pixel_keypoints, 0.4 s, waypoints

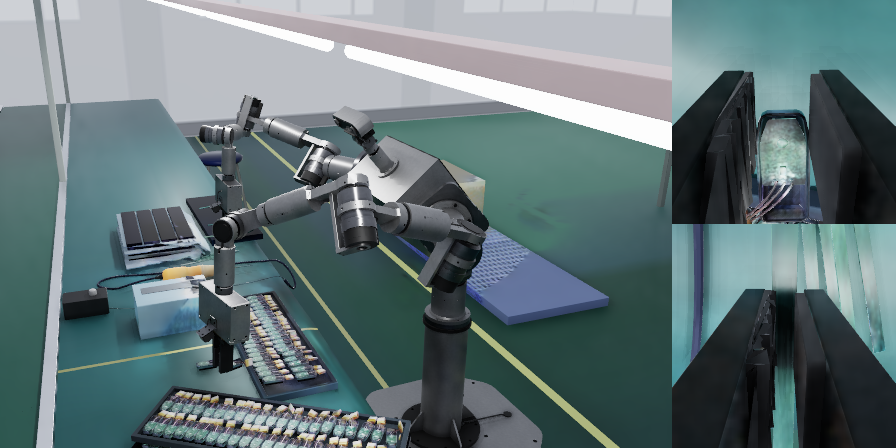R -335 21 2067, -6 95 31, -40 -31 86, 7. L -239 293 1412, -7 95 30, -60 -28 75, 19. Base. Camera 820, 0 -94 -34

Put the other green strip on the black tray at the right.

R399439550399494551397492547 L370639509367711508374721511 B500500498
